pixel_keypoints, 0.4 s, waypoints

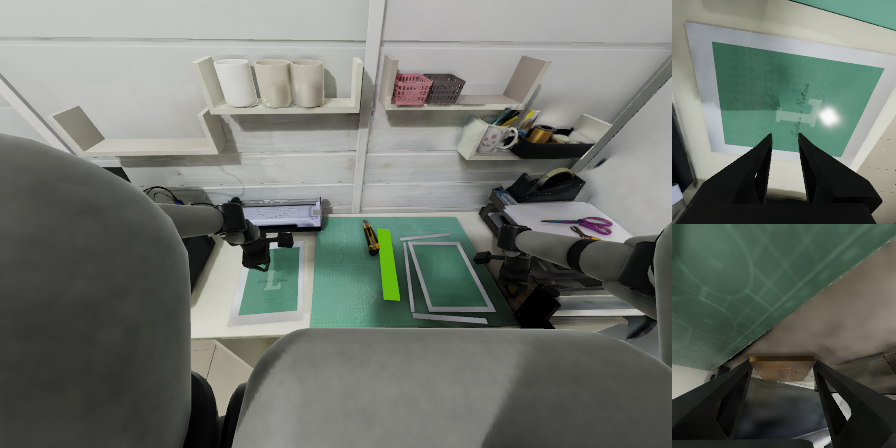R 571 200 669, 31 85 43, 69 -51 51, 73. L -224 127 657, 7 68 73, 25 70 -67, 32. Base. Camera 626, 1 -70 -72

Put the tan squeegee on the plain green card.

R669526495664584501671559493 L415525500429569505429552495 B500500500
